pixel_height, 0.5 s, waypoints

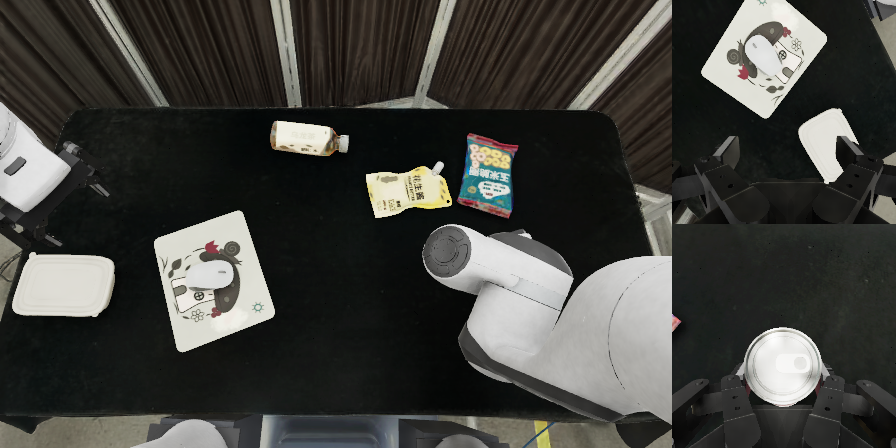R 326 764 189, 56 82 9, 15 1 -99, 51. L -376 538 229, -2 100 -3, -52 -3 -85, 85. Camera 845, 0 93 37, 100 0 0

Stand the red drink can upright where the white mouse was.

R510282065500503493460 L079215306
